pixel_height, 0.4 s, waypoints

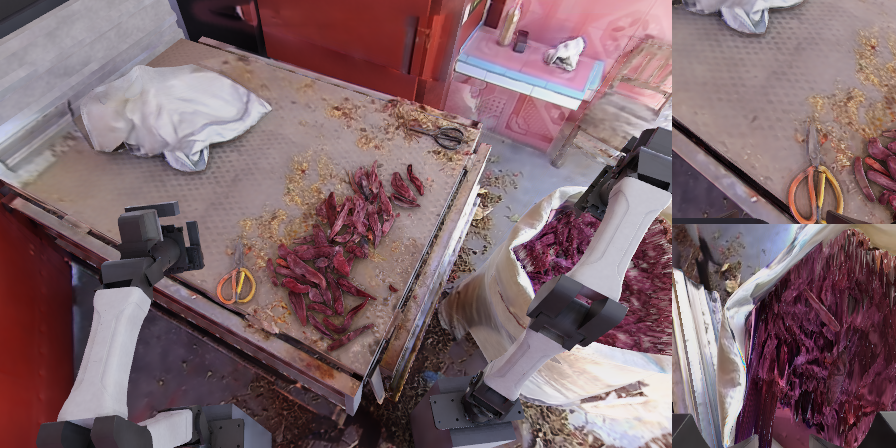R 517 693 471, 31 86 39, 73 5 -68, 42. L -357 756 429, -7 69 72, 99 -2 11, 73. Camera 971, -2 82 57, 100 3 0

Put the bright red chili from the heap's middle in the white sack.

R505220273495458505502 L184260215
